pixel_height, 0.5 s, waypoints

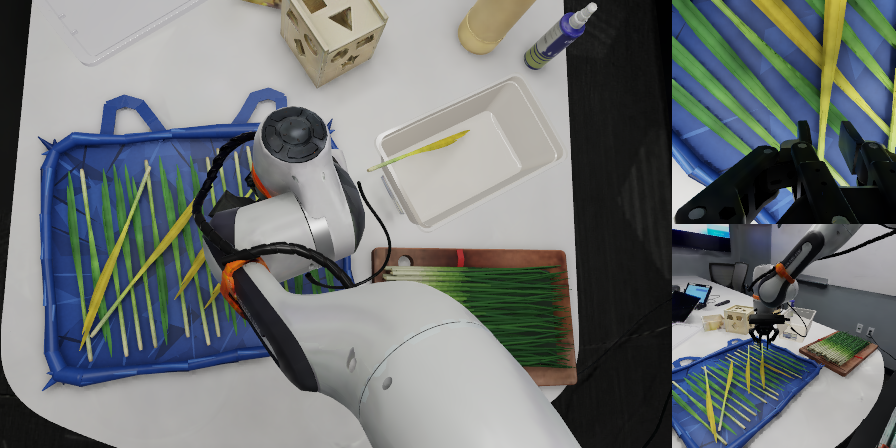R 21 787 163, -1 100 -3, -81 1 58, 27. Camera 853, 15 97 17, 99 -15 0

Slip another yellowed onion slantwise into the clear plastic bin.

R281205041503500499499
